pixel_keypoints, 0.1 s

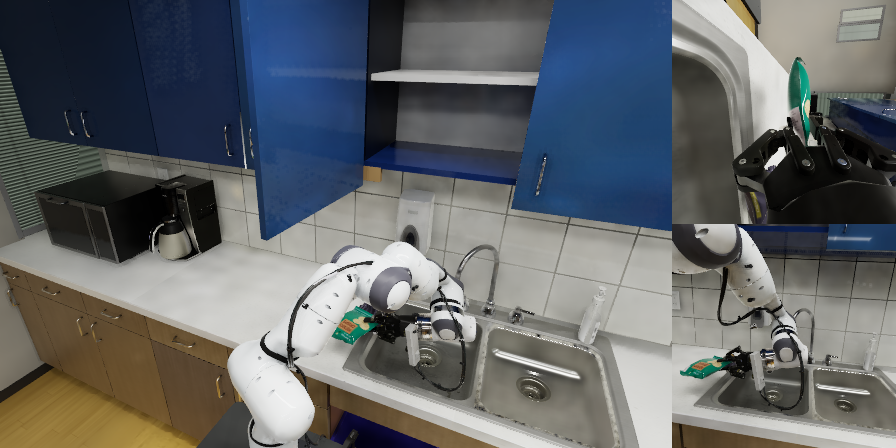R 110 344 1310, -94 5 34, -17 -92 -36, 32. Camera 962, 0 -91 -41

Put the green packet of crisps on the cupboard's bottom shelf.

R567651500533656498531640501
